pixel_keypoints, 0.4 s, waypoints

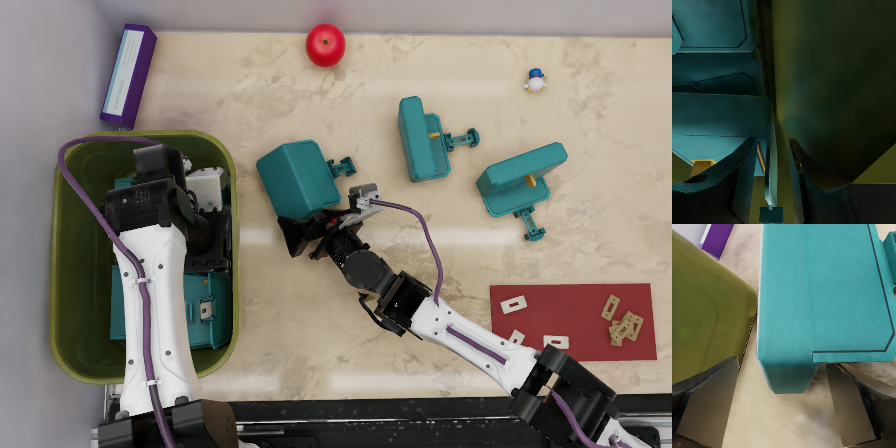R -61 -15 819, -58 -74 34, 68 -22 70, 75. L -188 72 742, 12 21 97, 99 -7 -11, 22. Camera 870, 4 -12 -99

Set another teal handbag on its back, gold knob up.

R502560509442492509484476512 L342551440387556454364558452
